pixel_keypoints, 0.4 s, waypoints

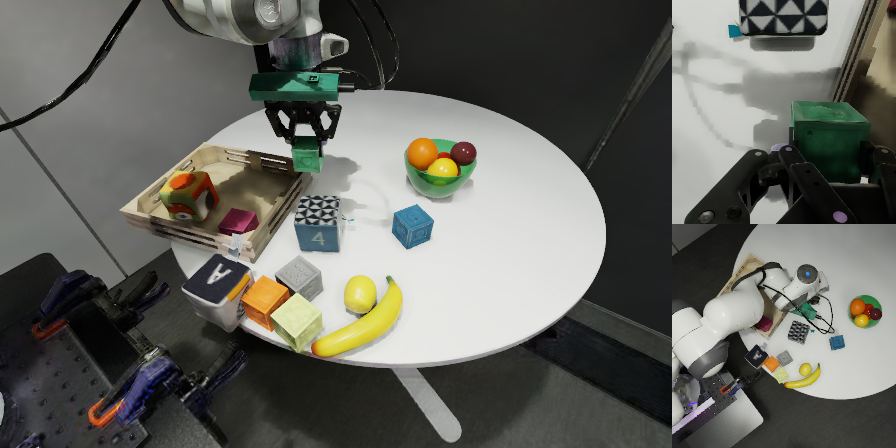R -57 -148 668, 3 71 70, -99 -5 10, 48. Camera 478, -3 -73 -69

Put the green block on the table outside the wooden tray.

R501335560509416553495414549
